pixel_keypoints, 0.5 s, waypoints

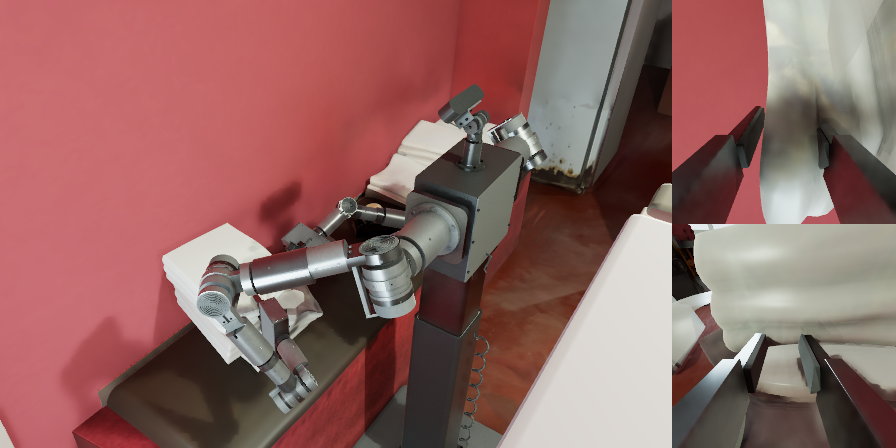R -165 140 1784, -68 66 -32, -68 -41 60, 25. L -217 216 1621, -50 -52 69, -2 80 60, 32. Camera 1400, 0 -83 -56

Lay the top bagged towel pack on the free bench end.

R464527472440571472431563470 L429666472410623466410616477
